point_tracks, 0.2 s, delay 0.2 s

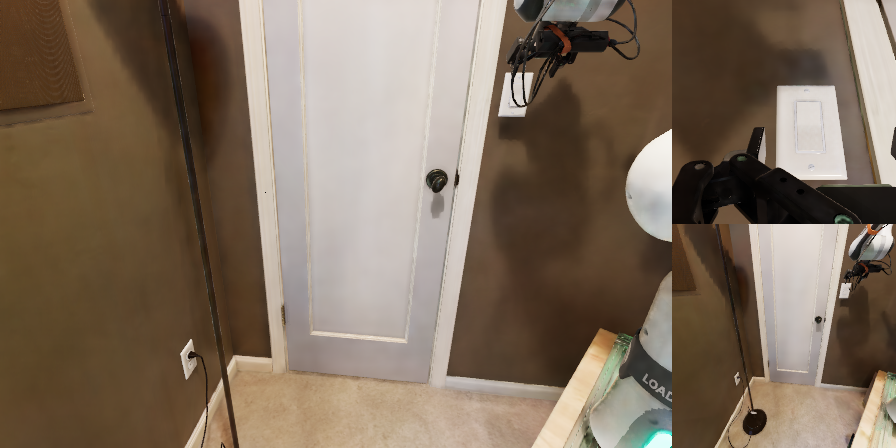R 503 -382 932, 8 44 89, -99 -5 11, 85. Camera 1231, 0 -92 -40
0: (552.3, 33.7, 0.824)
1: (552.7, 76.1, 0.926)
2: (509.7, 76.1, 0.938)

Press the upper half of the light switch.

done
